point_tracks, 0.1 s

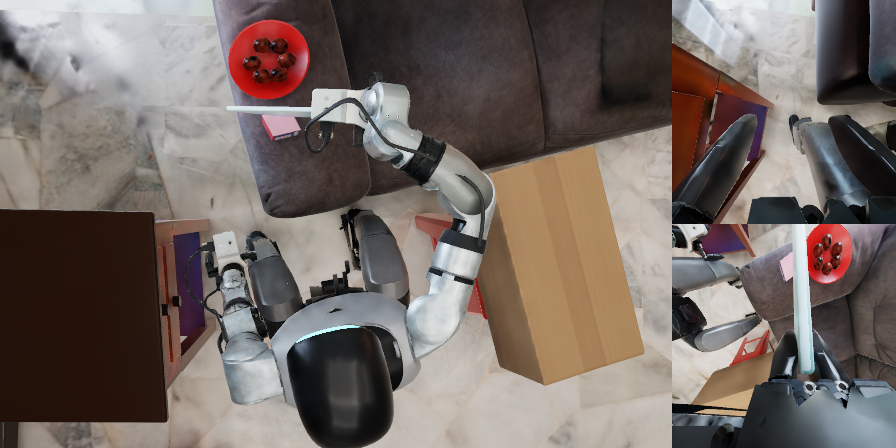R 29 -186 963, -26 -15 95, 5 -99 -14, 8. L -246 50 1342, -23 -51 83, 97 -22 13, 78. Camera 1898, 5 2 -100
0: (377.3, 108.7, 0.849)
1: (353.1, 120.4, 0.965)
2: (354.0, 103.2, 0.961)
10: (233.7, 276.0, 1.243)
11: (250.3, 240.8, 1.349)
12: (208.1, 250.3, 1.335)

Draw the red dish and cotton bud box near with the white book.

0: (358.5, 103.5, 0.832)
1: (342.3, 106.1, 0.949)
2: (341.5, 93.5, 0.944)
10: (233.8, 275.9, 1.243)
11: (250.3, 240.8, 1.349)
12: (208.1, 250.2, 1.335)
